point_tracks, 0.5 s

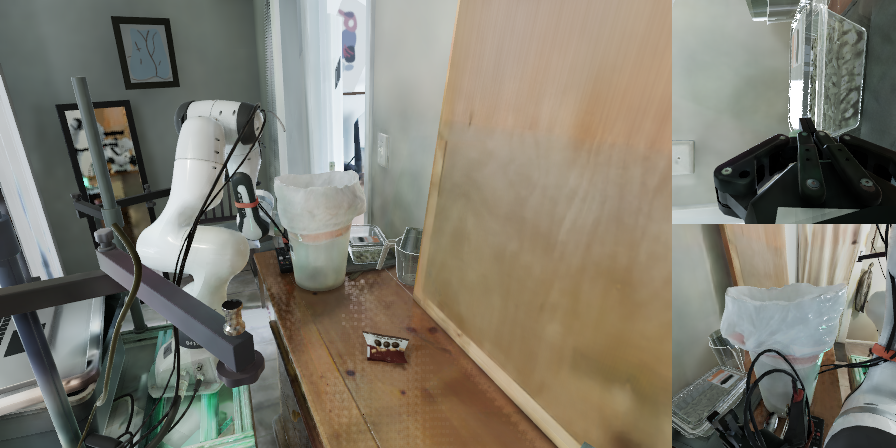R 3 18 1422, 100 9 1, -8 93 36, 1. Camera 635, 0 -93 -37
0: (303.2, 226.1, 1.420)
1: (337.2, 226.3, 1.418)
2: (336.7, 231.8, 1.425)

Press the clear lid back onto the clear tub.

0: (303.2, 229.8, 1.425)
1: (337.1, 230.0, 1.423)
2: (336.7, 235.2, 1.430)
